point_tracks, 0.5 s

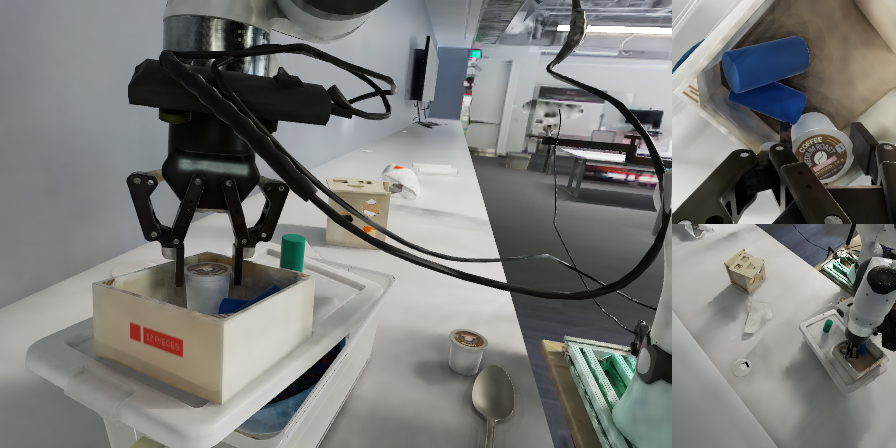R -121 47 402, -9 98 19, -93 -2 -36, 48. Camera 341, 7 -95 -29
0: (213.2, 146.0, 0.380)
1: (244.9, 272.6, 0.414)
2: (170.8, 274.4, 0.390)

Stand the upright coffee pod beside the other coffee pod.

0: (266.6, 51.0, 0.363)
1: (275.4, 189.8, 0.392)
2: (245.5, 189.2, 0.380)
